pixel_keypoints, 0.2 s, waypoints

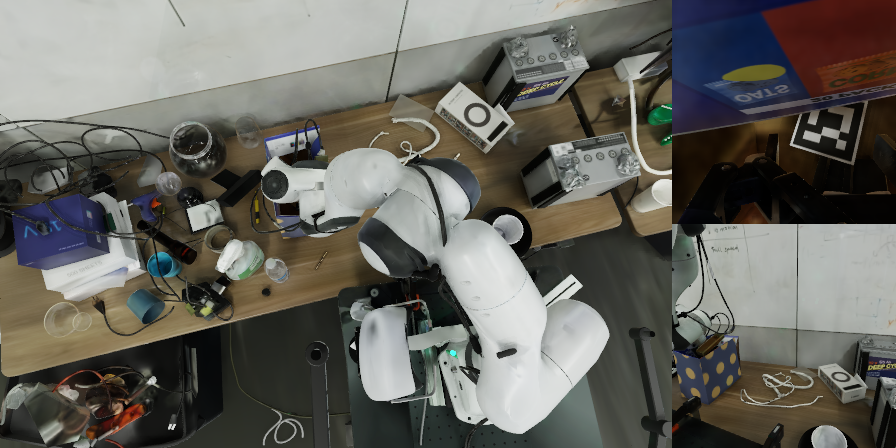R -91 -115 1291, 14 -7 99, 6 100 7, 76. Camera 1309, 0 -25 -97

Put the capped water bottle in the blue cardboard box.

R462445499470424500472467499
